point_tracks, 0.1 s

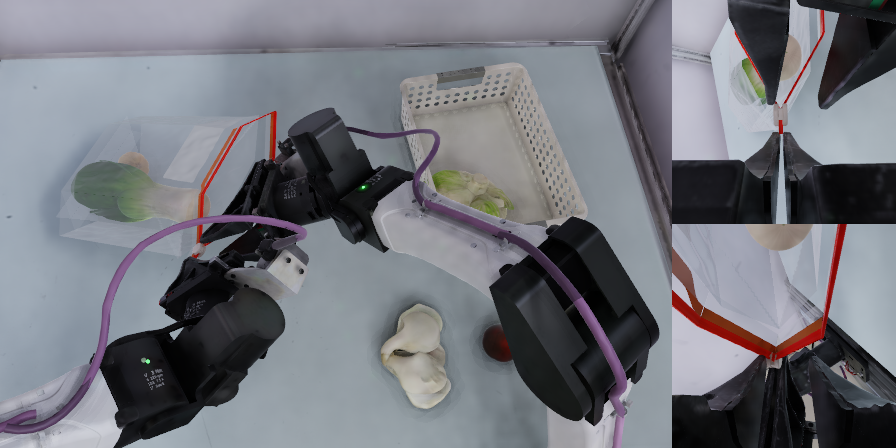R -146 22 724, -89 21 41, 44 66 61, 32. L -171 49 700, -12 -64 76, 59 57 57, 2. Camera 809, 0 -45 -89
0: (302.1, 221.3, 0.675)
1: (207.2, 228.2, 0.708)
2: (230.8, 255.0, 0.740)
10: (187.0, 344.2, 0.609)
11: (201.3, 269.4, 0.706)
12: (188.1, 259.9, 0.694)

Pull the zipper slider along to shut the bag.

0: (295.3, 221.1, 0.671)
1: (199.0, 228.7, 0.701)
2: (222.9, 255.2, 0.734)
10: (189.7, 343.3, 0.609)
11: (205.1, 268.2, 0.706)
12: (192.9, 259.5, 0.695)
